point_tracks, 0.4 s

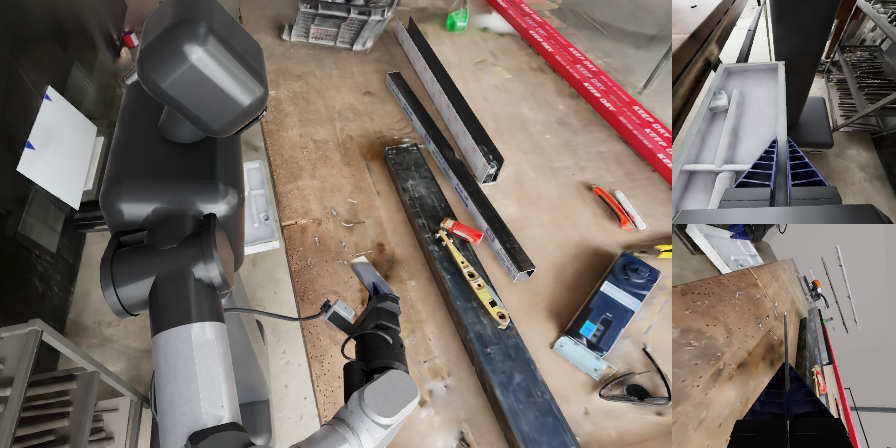R 80 132 884, -6 -56 83, 47 -75 -46, 4. L -331 -60 1229, 19 98 0, -97 18 -15, 14. Camera 871, 0 -62 -79
0: (382.5, 329.7, 0.785)
1: (370.7, 290.1, 0.890)
2: (376.6, 282.5, 0.879)
10: (215.9, 163.7, 1.230)
11: (217.7, 204.7, 1.227)
12: (229.3, 202.7, 1.232)

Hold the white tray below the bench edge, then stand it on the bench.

0: (382.6, 329.8, 0.785)
1: (371.2, 289.6, 0.889)
2: (376.1, 283.2, 0.880)
10: (216.0, 165.6, 1.234)
11: (219.8, 206.1, 1.232)
12: (226.7, 204.9, 1.235)
